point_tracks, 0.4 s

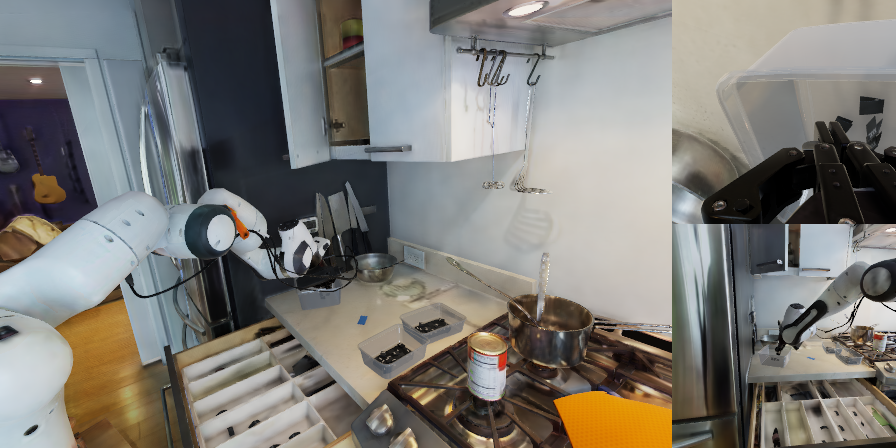R -26 240 1235, 36 70 62, -93 36 13, 6. Camera 580, -9 -96 -25
0: (316.4, 268.5, 1.160)
1: (332.1, 286.9, 1.234)
2: (325.9, 289.1, 1.237)

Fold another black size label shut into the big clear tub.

0: (316.0, 267.8, 1.159)
1: (333.0, 286.1, 1.230)
2: (324.0, 289.3, 1.235)
